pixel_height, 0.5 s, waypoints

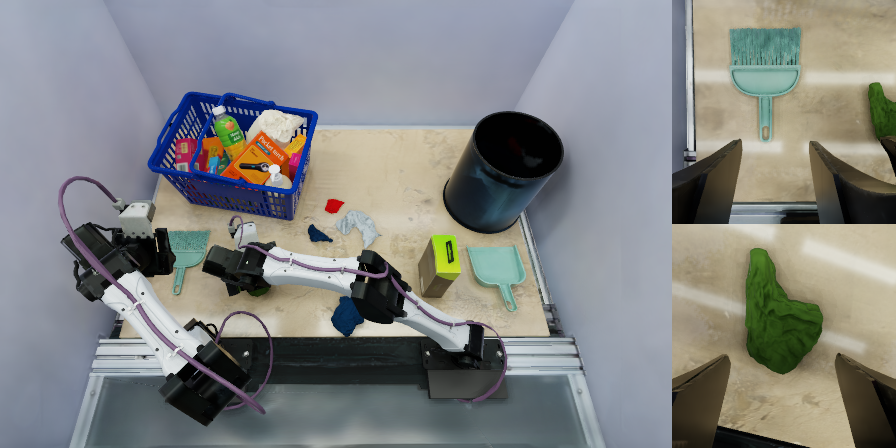R -198 918 346, -17 86 49, 95 1 31, 88. L -399 786 348, -2 71 71, 100 1 2, 55. Camera 978, 1 88 48, 100 -1 0

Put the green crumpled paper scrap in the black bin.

R258279058499500499501 L159256193500500500501
